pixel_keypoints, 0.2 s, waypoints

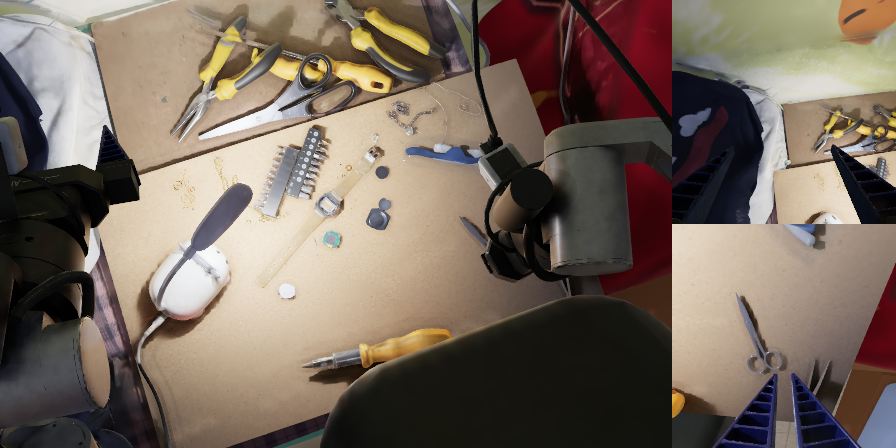R 222 36 1009, -1 15 99, 88 -46 8, 16. L -269 -76 817, -14 -70 70, 99 -17 3, 103. Camera 1033, 0 -15 -99

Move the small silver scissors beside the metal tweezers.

R703518501665552501694525501
